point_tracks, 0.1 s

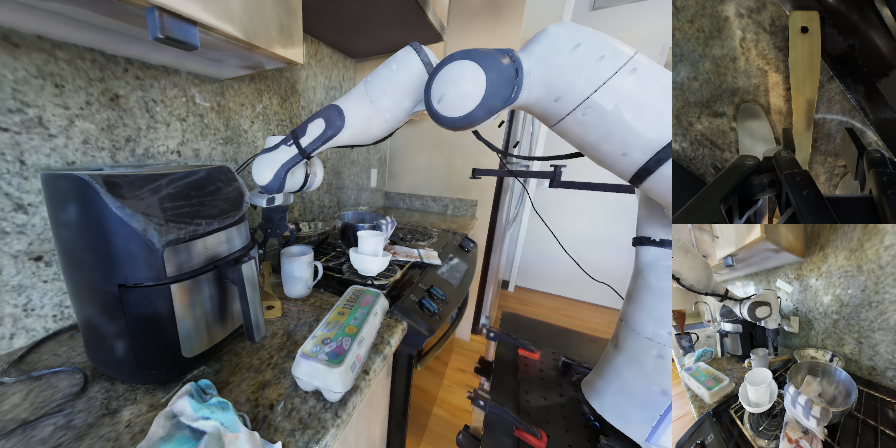R -194 99 805, -15 94 30, 95 6 31, 40. Camera 385, 1 -97 -26
0: (274.5, 218.9, 0.769)
1: (260.7, 256.9, 0.796)
2: (281.3, 257.3, 0.814)

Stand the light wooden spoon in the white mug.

0: (272.8, 219.3, 0.772)
1: (259.2, 257.1, 0.798)
2: (279.7, 257.4, 0.817)
